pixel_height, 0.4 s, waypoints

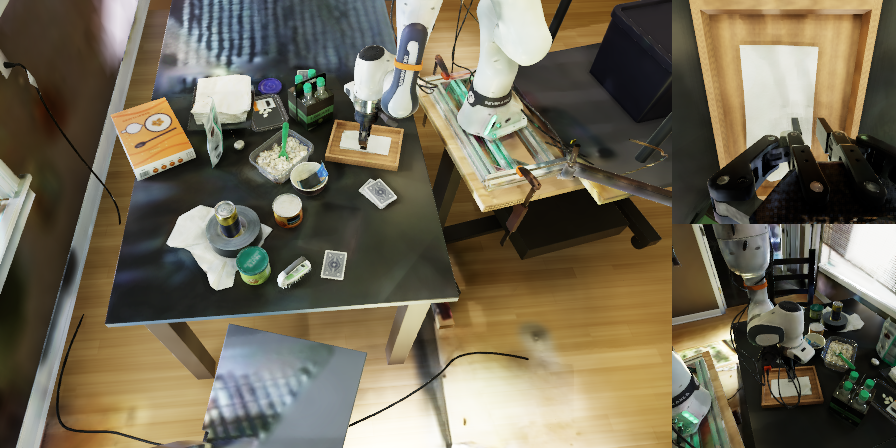R 94 1079 1031, 0 100 1, -20 1 -98, 24. Camera 1121, 0 83 55, 100 0 0

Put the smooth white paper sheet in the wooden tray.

R366125124499499499519
